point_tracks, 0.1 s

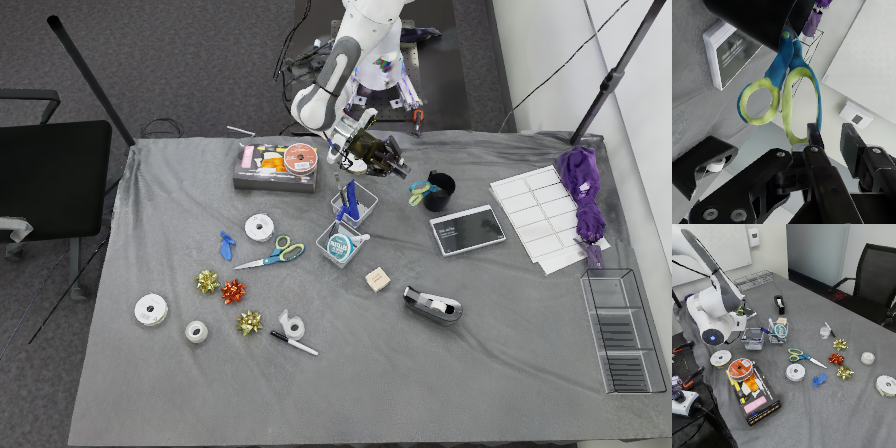R 183 -142 1422, 84 54 3, 43 -63 -65, 21. Camera 1392, 0 -45 -89
0: (366.4, 147.3, 1.418)
1: (399.7, 176.6, 1.435)
2: (407.5, 166.0, 1.408)

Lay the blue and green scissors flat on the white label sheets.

0: (368.5, 147.3, 1.420)
1: (401.5, 176.8, 1.438)
2: (409.4, 166.4, 1.412)
